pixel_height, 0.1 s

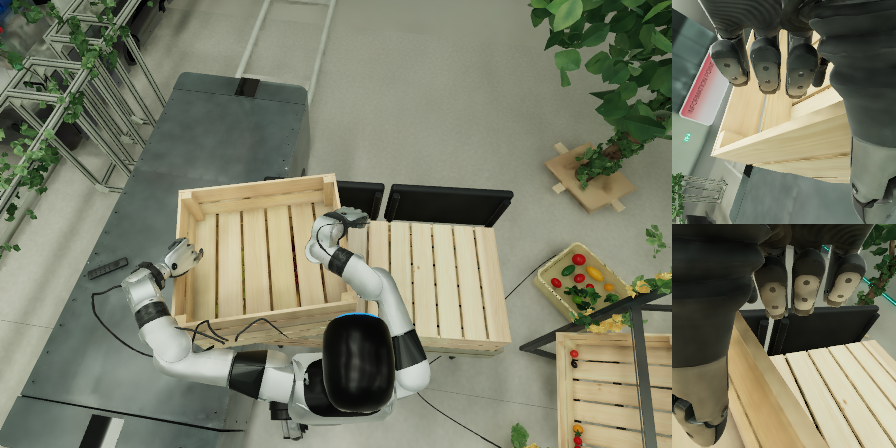R 36 890 463, -2 100 -4, -45 -5 -89, 82, tips -2 -44 138, -2 -153 135, 14 -82 88, 27 -83 81, 44 -87 80. L -388 890 382, -41 82 40, 80 11 60, 85, tips -1 45 139, -5 154 134, 12 85 87, 24 86 79, 40 92 76. Camera 1422, 1 88 48, 100 -1 0

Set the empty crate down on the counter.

R344232527500500500500 L179258529500499500500
